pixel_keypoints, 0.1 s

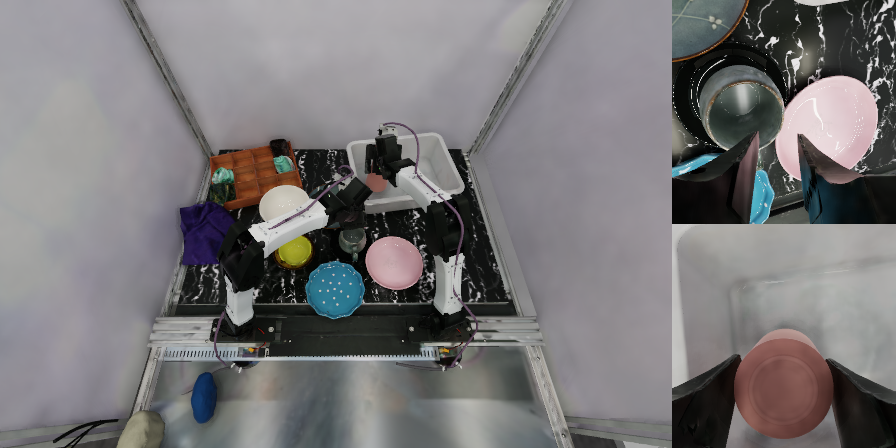R 163 -217 1079, -1 -41 91, 100 1 1, 68. L 73 1 947, 30 0 95, 94 -16 -29, 29. Camera 971, 0 -51 -86

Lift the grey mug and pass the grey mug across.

R549425500537413500550413500 L515501511532500508515503511
